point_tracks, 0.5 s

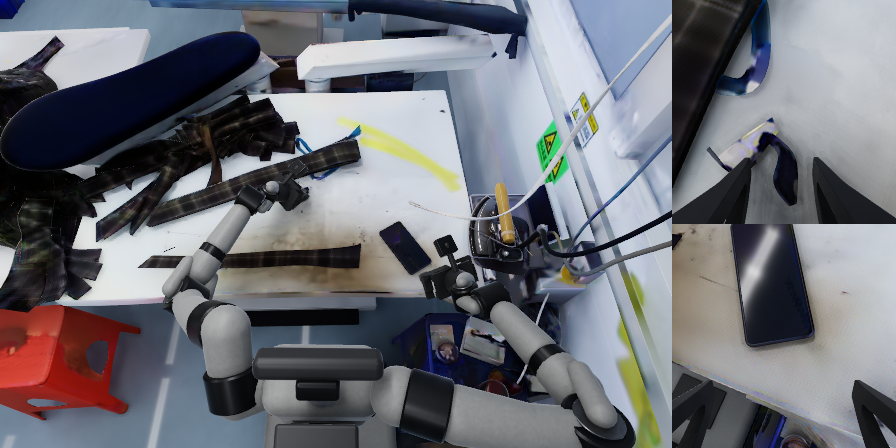R 260 122 1040, -22 -11 97, 93 -33 17, 89. L -105 -97 1251, 56 -4 83, 61 69 -38, 39. Camera 1057, 0 -49 -87
0: (461.7, 283.6, 0.924)
1: (418.5, 279.2, 1.031)
2: (456.1, 264.1, 1.049)
10: (275.6, 191.6, 1.152)
11: (307.7, 199.1, 1.240)
12: (296.7, 186.5, 1.263)

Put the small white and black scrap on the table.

0: (464.0, 286.6, 0.909)
1: (419.8, 282.3, 1.016)
2: (458.2, 267.1, 1.035)
10: (275.9, 192.3, 1.154)
11: (308.1, 199.8, 1.242)
12: (296.9, 187.1, 1.265)
